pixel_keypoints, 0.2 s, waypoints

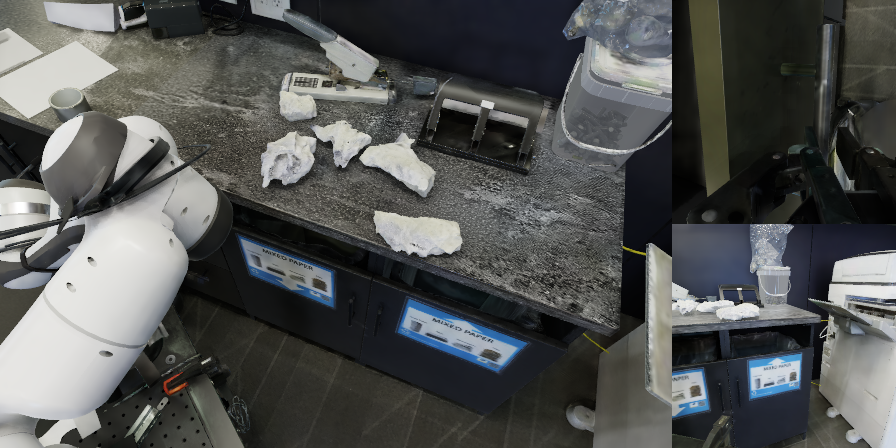R -554 37 1018, 25 14 96, -34 94 -5, 20. Camera 749, 1 -58 -81

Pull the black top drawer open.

R225518501272511501264541501
